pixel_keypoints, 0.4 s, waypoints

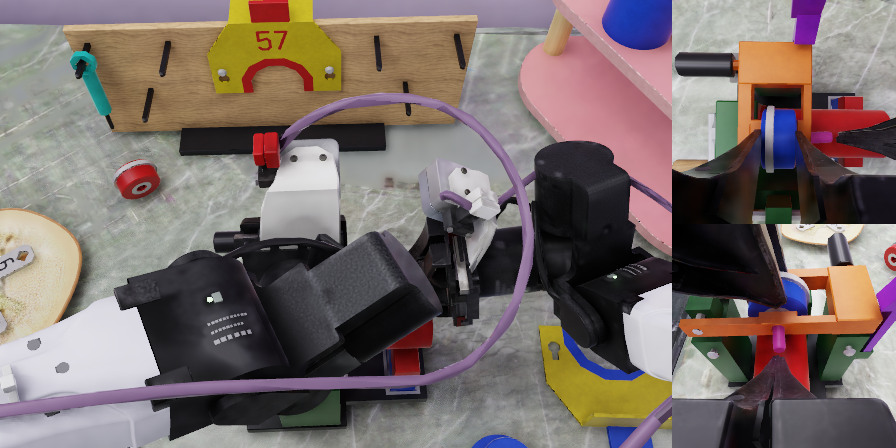R 36 64 595, -98 11 13, -3 -84 54, 0. L -29 54 570, -1 -35 94, 100 -4 -1, 28. Camera 706, -1 -51 -86

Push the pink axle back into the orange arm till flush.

R649577500518608502518579502 L461701499488590500448593500
